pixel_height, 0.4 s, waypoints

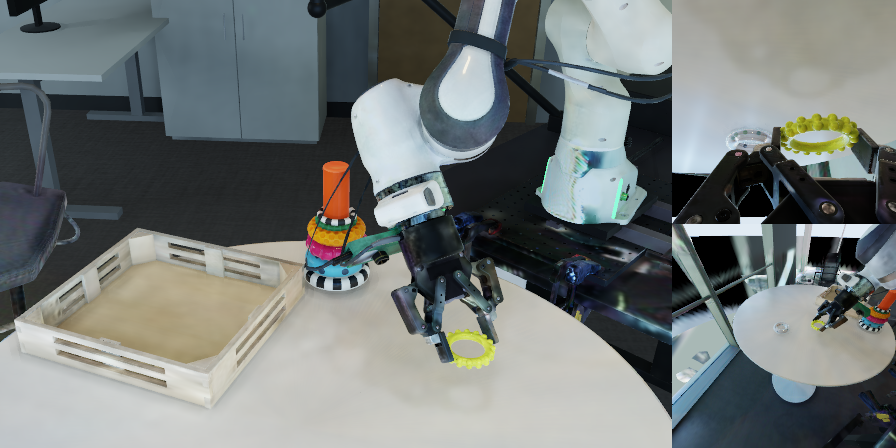R 163 584 762, 33 77 -55, 87 -2 49, 65. Camera 655, 0 47 88, 100 0 0

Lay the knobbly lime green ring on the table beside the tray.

R464389016498494502460
